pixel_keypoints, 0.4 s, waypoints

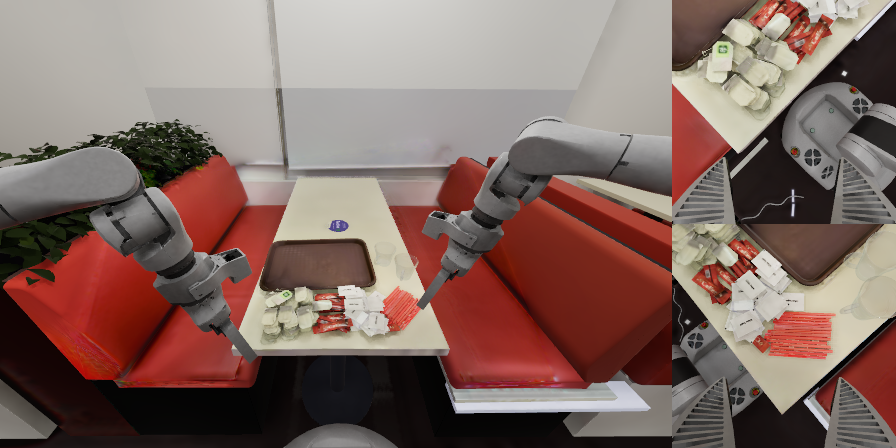R 250 172 644, -19 76 62, 64 -38 66, 119. L -220 252 549, 15 77 62, 70 36 -62, 119. Base. Camera 637, 1 -87 -50

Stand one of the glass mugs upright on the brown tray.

R617552500584622500605577500 L378623500417701500389641500 B520499500
